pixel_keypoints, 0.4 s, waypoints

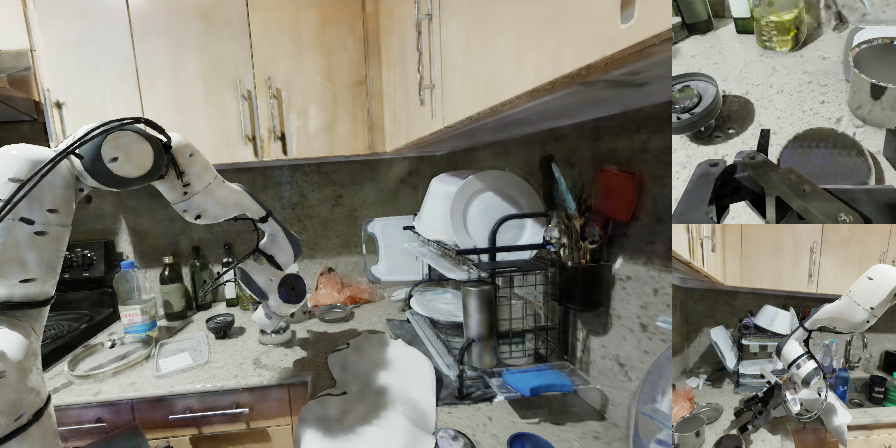R -202 269 1033, -30 36 88, 94 -1 33, 83. Camera 499, -7 -99 -13

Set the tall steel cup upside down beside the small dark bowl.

R497599646463617588485602628
